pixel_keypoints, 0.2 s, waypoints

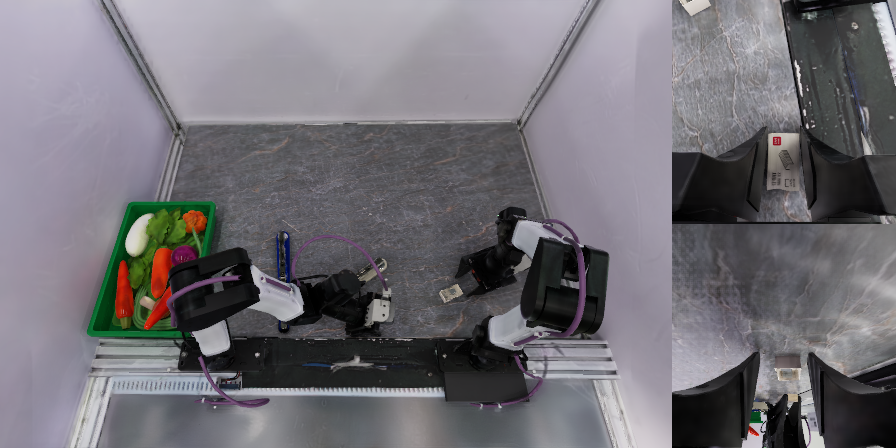R 340 155 979, -10 53 84, 37 80 -47, 49. L 105 247 923, 85 38 37, -17 86 -49, 31. Camera 954, -2 -48 -87

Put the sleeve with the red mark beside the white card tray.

R651559500623570502639609498 L512626476556652486554625482
